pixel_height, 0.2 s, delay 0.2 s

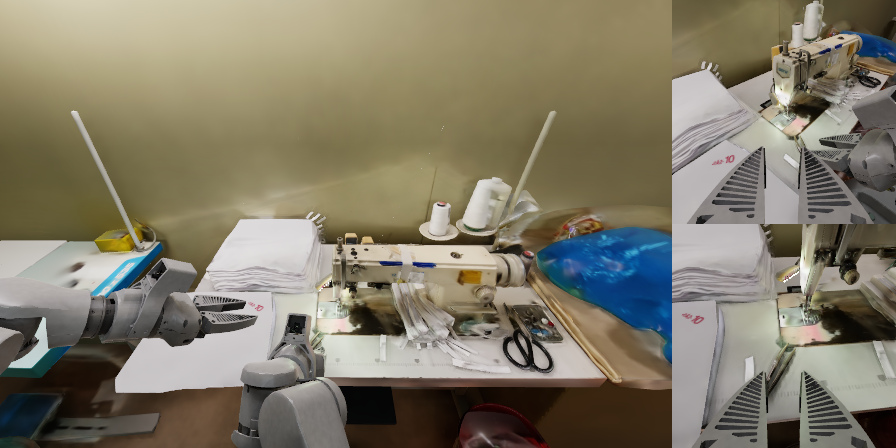R -67 611 393, 7 74 67, 100 0 -10, 44. L -200 471 393, 58 62 53, 68 0 -74, 45. Base. Camera 663, 0 53 85, 100 1 0

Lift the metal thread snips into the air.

R306353047500502500501 L244312193500500500499 B500500500
